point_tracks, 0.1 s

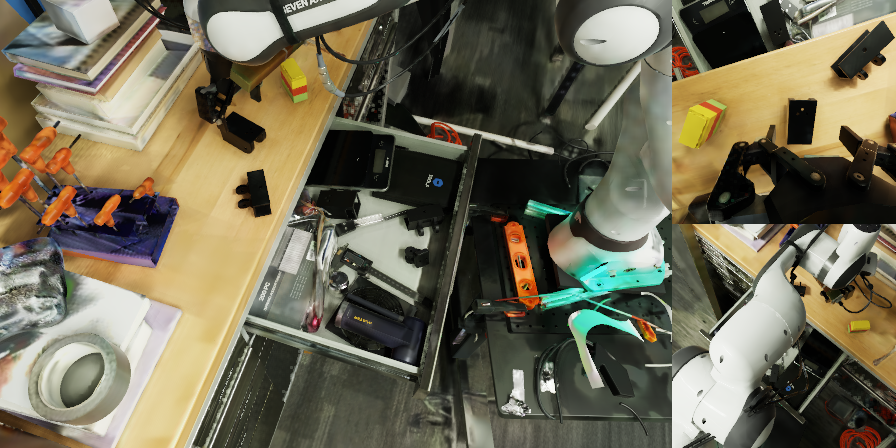R -174 -198 828, -2 51 86, -56 70 -43, 85. Camera 1037, 0 -51 -86
0: (228.1, 60.7, 0.725)
1: (258.8, 98.2, 0.851)
2: (221.0, 132.8, 0.805)

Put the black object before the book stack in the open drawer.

0: (222.5, 57.1, 0.726)
1: (255.9, 94.7, 0.850)
2: (217.3, 129.4, 0.807)
